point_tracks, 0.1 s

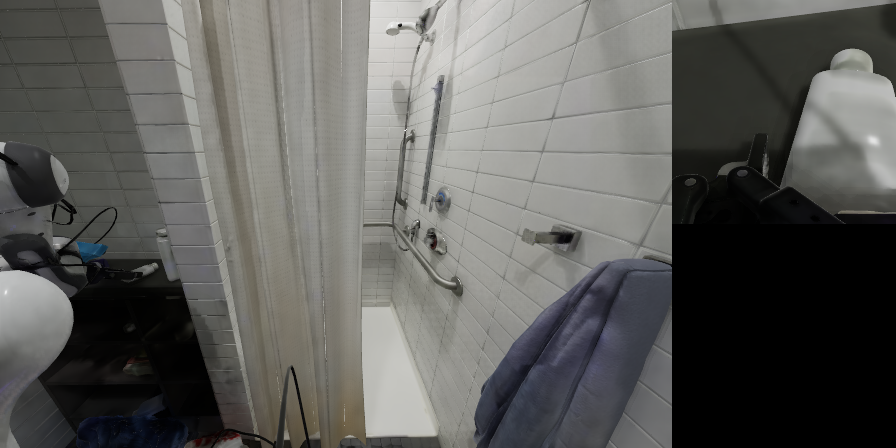R -809 196 841, 18 22 96, 98 7 -20, 87. Camera 945, 0 -94 -34
0: (94.4, 273.5, 0.726)
1: (122.6, 271.7, 0.852)
2: (143.7, 275.0, 0.830)

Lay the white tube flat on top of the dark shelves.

0: (74.2, 262.1, 0.674)
1: (107.6, 262.0, 0.800)
2: (129.4, 265.3, 0.778)
